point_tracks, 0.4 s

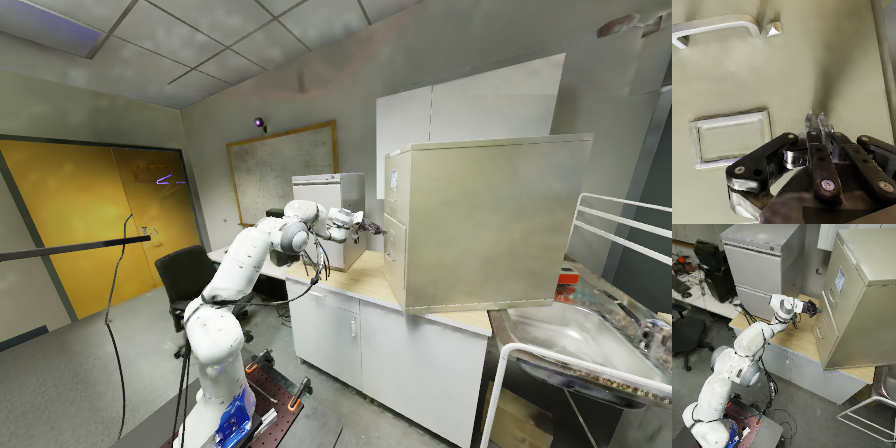R 285 44 1099, 95 29 11, 1 -38 92, 1. Camera 658, -6 -97 -24
0: (365.7, 225.6, 1.086)
1: (385.2, 232.3, 1.090)
2: (384.4, 230.9, 1.109)

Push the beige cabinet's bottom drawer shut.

0: (369.6, 224.5, 1.088)
1: (389.4, 230.6, 1.090)
2: (388.5, 229.3, 1.109)
